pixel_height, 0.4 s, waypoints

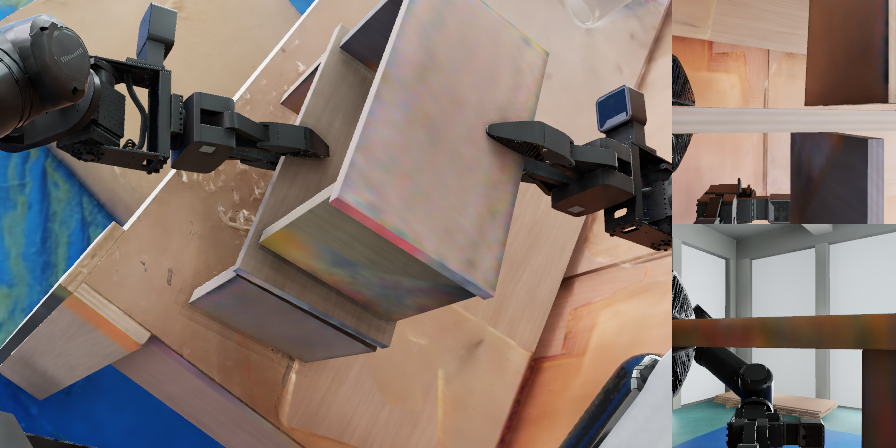R 457 488 320, -99 0 11, 0 100 0, 14. L 361 664 348, 100 0 6, 0 -100 0, 9. Camera 855, 47 82 33, 87 -50 0

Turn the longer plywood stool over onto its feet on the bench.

R487141360501499502486 L315157183500501500491
